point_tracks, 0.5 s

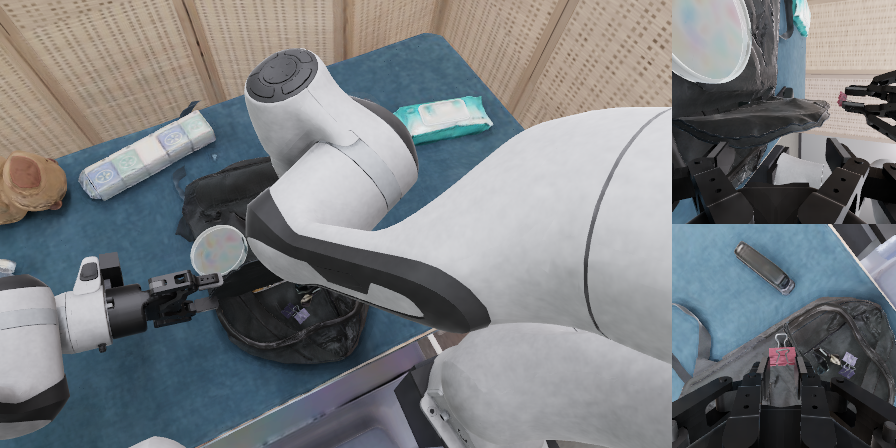R -5 -4 682, 14 40 91, -24 90 -36, 22. L -198 111 703, 89 -15 43, 29 -55 -78, 79. Camera 805, -1 -47 -88
0: (320.1, 185.1, 0.573)
1: (336.2, 209.4, 0.689)
2: (329.6, 233.5, 0.674)
10: (134.7, 308.9, 0.650)
11: (217.2, 278.0, 0.664)
12: (212.9, 304.1, 0.741)

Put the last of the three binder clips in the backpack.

0: (283.7, 253.5, 0.570)
1: (308.1, 275.5, 0.680)
2: (299.9, 285.6, 0.675)
